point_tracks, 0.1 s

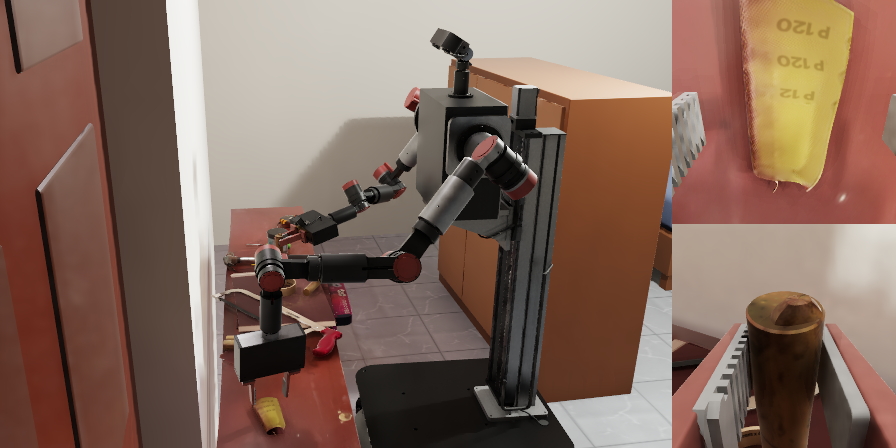R -163 49 2018, -83 34 -43, -53 -31 79, 22. L -142 362 1449, -6 87 48, 92 -14 37, 66. Camera 889, 0 -94 -34
0: (315.4, 226.7, 2.070)
1: (284.5, 243.0, 2.002)
2: (277.8, 238.4, 2.035)
10: (270.1, 349.8, 1.392)
11: (288.1, 389.5, 1.465)
12: (249.7, 398.7, 1.434)

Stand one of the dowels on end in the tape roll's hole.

0: (313.6, 230.3, 2.069)
1: (282.3, 246.4, 2.002)
2: (276.3, 242.2, 2.032)
10: (270.1, 349.7, 1.392)
11: (288.2, 389.5, 1.465)
12: (249.8, 398.7, 1.434)
